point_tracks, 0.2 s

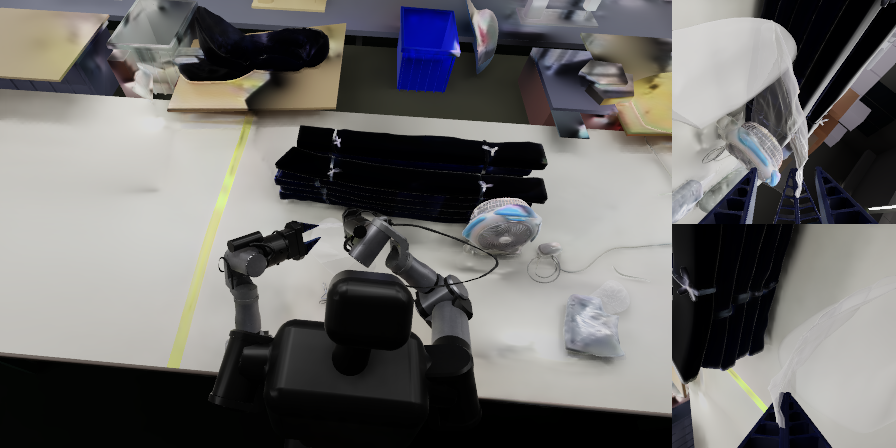R 31 2 1256, -15 -17 97, 15 97 20, 2. L -63 27 1249, 65 -28 71, -15 -96 -24, 39. Camera 1343, 1 -55 -84
0: (352.6, 231.8, 1.140)
1: (344.9, 221.5, 1.254)
2: (345.9, 227.9, 1.258)
10: (289.3, 243.8, 1.164)
11: (315.1, 223.5, 1.242)
12: (318.1, 240.9, 1.256)

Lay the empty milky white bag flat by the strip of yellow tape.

0: (352.6, 232.1, 1.141)
1: (345.1, 222.1, 1.256)
2: (346.0, 228.0, 1.260)
10: (293.4, 244.2, 1.162)
11: (318.6, 223.4, 1.239)
12: (322.9, 240.0, 1.249)
